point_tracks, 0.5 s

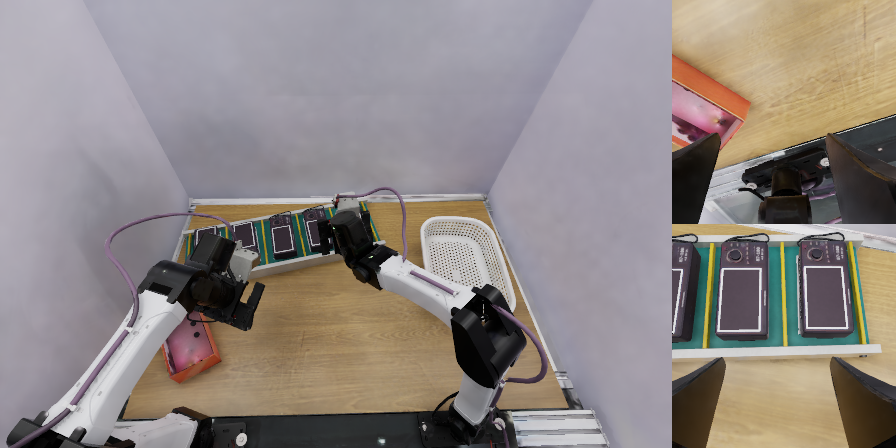R 17 29 874, -18 -42 89, 98 -19 11, 86. L -237 210 717, 13 35 93, 93 27 -23, 86. Camera 887, -1 -62 -78
0: (351.8, 255.9, 0.767)
1: (323.6, 237.9, 0.868)
2: (360.2, 230.5, 0.880)
10: (206.8, 310.0, 0.606)
11: (253.5, 322.9, 0.705)
12: (214.2, 307.2, 0.730)

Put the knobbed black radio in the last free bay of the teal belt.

0: (377.3, 280.8, 0.702)
1: (343.1, 257.4, 0.801)
2: (382.6, 249.4, 0.814)
10: (206.8, 310.1, 0.606)
11: (253.5, 323.0, 0.705)
12: (214.1, 307.2, 0.730)
